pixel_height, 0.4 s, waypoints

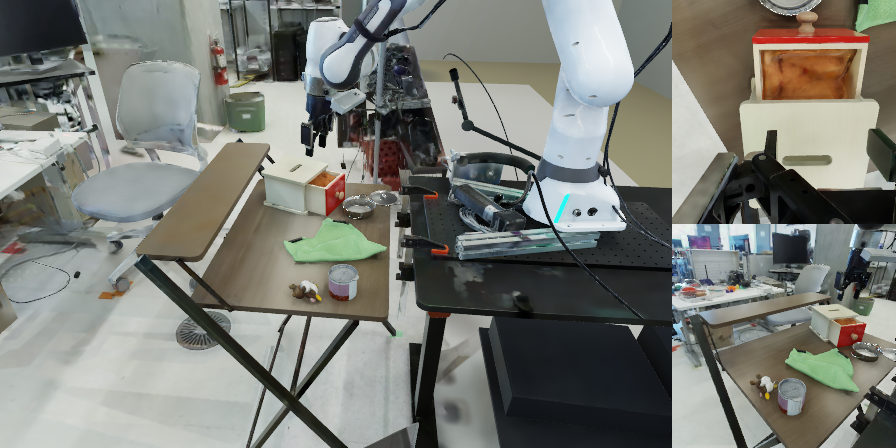R -57 492 1184, -10 99 5, -45 0 -89, 72. Camera 675, 0 53 85, 100 0 0

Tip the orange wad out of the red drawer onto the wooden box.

R325172118513501524501
